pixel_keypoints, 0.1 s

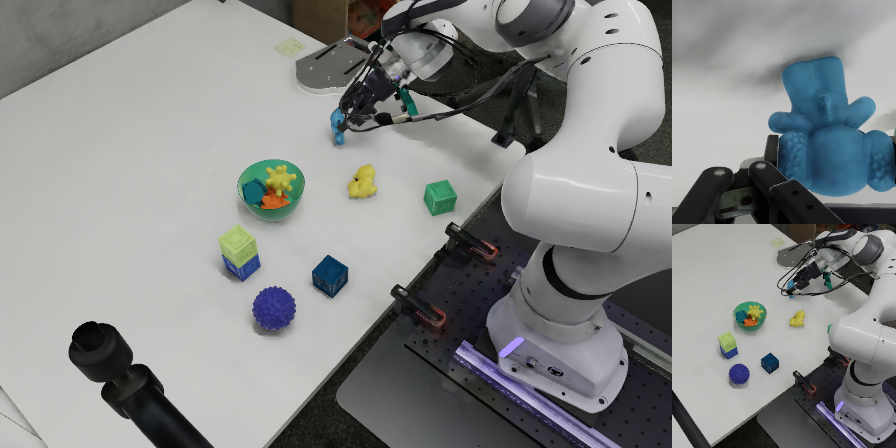R 6 -257 1323, -74 59 33, 16 63 -76, 71. Camera 955, 0 -61 -79

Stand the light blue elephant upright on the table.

R539300500499333505507364495
